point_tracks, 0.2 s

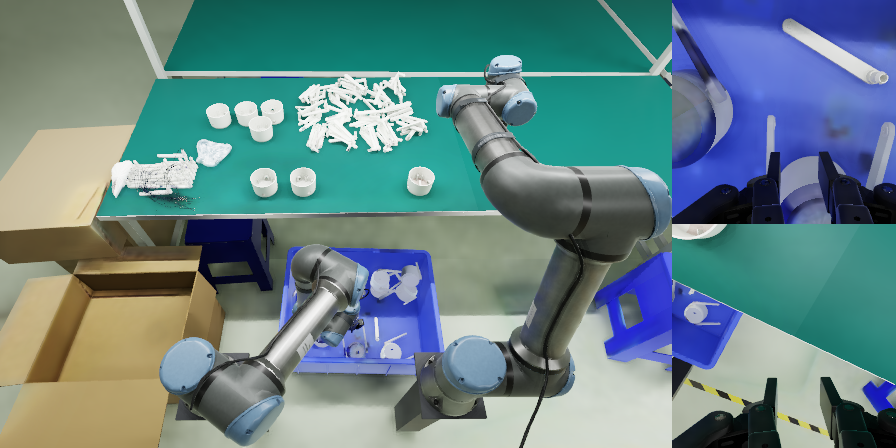R 466 -193 1142, 14 66 74, 86 -45 24, 31. L 53 475 1632, 0 55 83, 99 -14 10, 28. Camera 1726, 1 -57 -82
0: (492.3, 129.5, 1.053)
1: (479.1, 165.5, 1.136)
2: (491.5, 158.8, 1.148)
10: (348.8, 321.5, 1.532)
11: (353.2, 329.5, 1.634)
12: (342.6, 331.3, 1.630)

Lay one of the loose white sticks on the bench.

0: (492.2, 129.6, 1.053)
1: (479.1, 165.5, 1.136)
2: (491.4, 158.9, 1.148)
10: (359.7, 313.4, 1.543)
11: (362.9, 320.7, 1.648)
12: (352.5, 322.5, 1.643)
